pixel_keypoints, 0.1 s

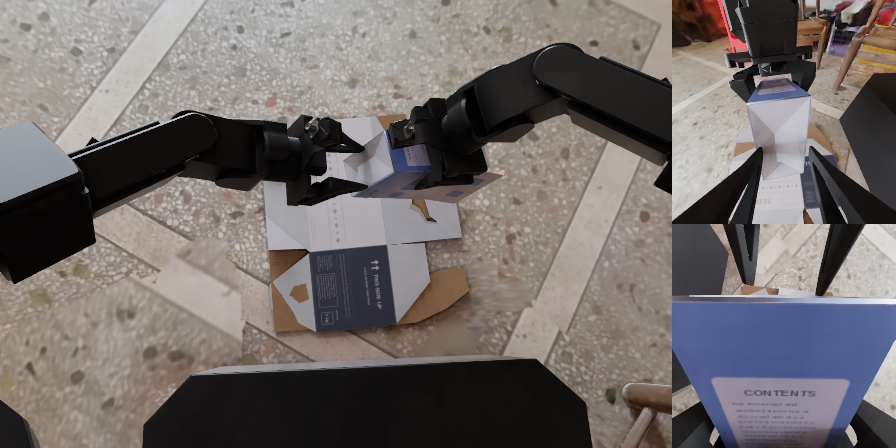R 114 -85 686, -45 30 84, -22 -95 22, 64. L 28 -75 651, 89 5 46, 6 97 -22, 51. Camera 950, 4 -24 -97

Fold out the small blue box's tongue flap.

R641350503590444506578376501 L430399492517455491514376493
